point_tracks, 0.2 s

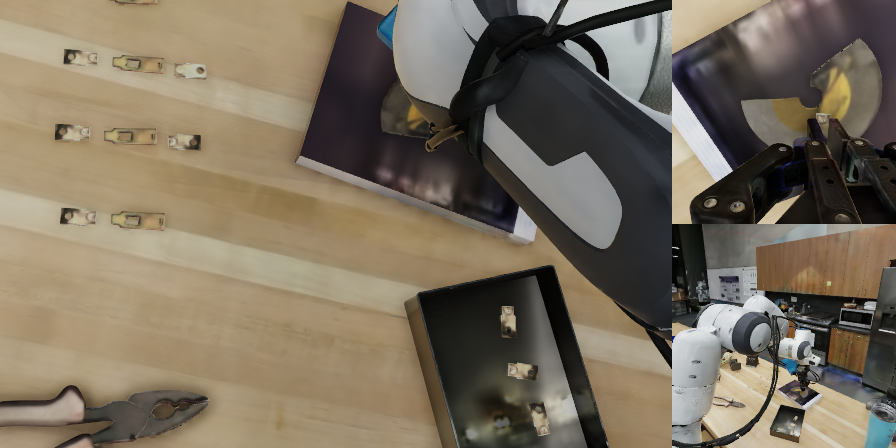R 97 -108 776, -23 27 93, -72 -69 2, 11. Camera 695, 26 -28 -92
0: (515.0, 23.0, 0.664)
1: (468.8, 104.8, 0.775)
2: (441.2, 78.6, 0.776)

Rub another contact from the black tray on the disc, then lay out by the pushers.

0: (510.6, 36.8, 0.664)
1: (452.8, 115.9, 0.773)
2: (443.6, 94.0, 0.777)
